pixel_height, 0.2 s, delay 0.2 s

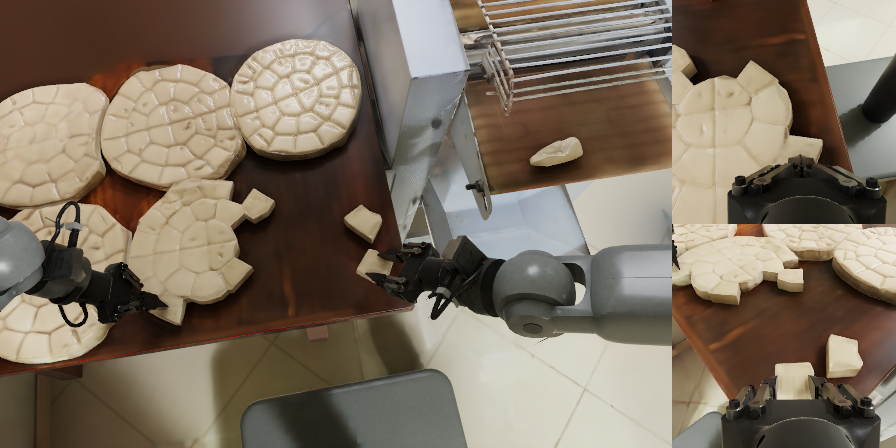R 64 886 277, -58 74 33, 50 1 87, 36. L -285 918 217, 50 87 1, 1 0 -100, 0. Camera 947, 0 93 37, 100 0 0

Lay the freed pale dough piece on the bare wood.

R375271033500500499498 L164306029
